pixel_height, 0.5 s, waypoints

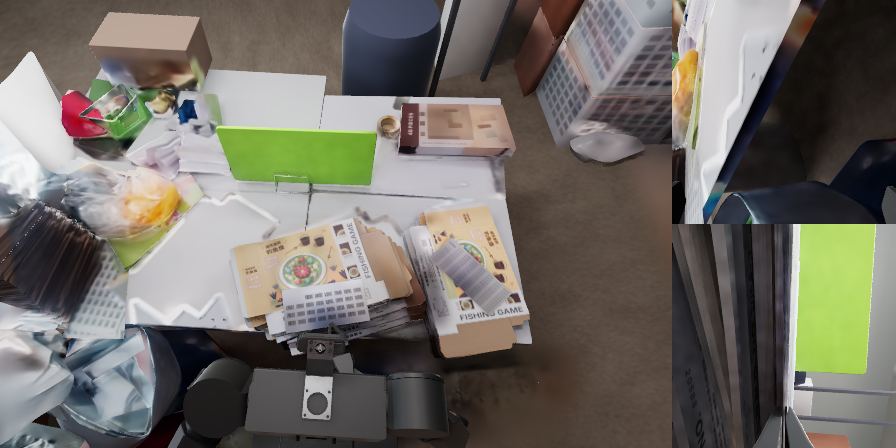R -4 1303 383, -29 8 95, -4 -100 8, 1. L -385 1358 224, -13 41 90, 40 85 -33, 98. Camera 1410, 1 86 51, 100 -1 0

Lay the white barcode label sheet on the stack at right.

R333326162500501500499 L212381052499500500501
